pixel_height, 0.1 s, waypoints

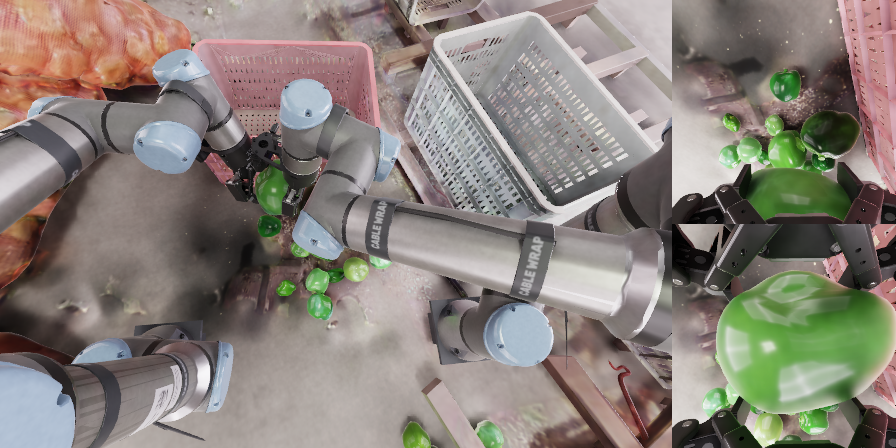R -55 633 276, -10 99 -6, 33 9 94, 87. L -141 637 302, 28 93 -21, 31 12 94, 88. Camera 905, 6 95 31, 100 -6 0

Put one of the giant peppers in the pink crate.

R292164328482483509499 L257159324482483507500
